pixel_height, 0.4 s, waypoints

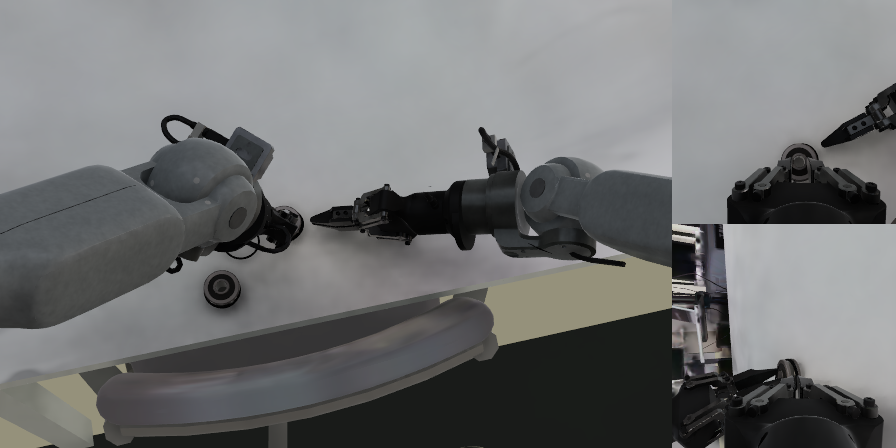R -22 1070 417, -90 42 10, 41 91 -4, 6. L -65 1061 413, 21 93 31, 86 -2 -52, 19. Camera 1093, 0 93 36, 100 0 0

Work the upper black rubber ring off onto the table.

R314222019500501499499 L277217033501528501488
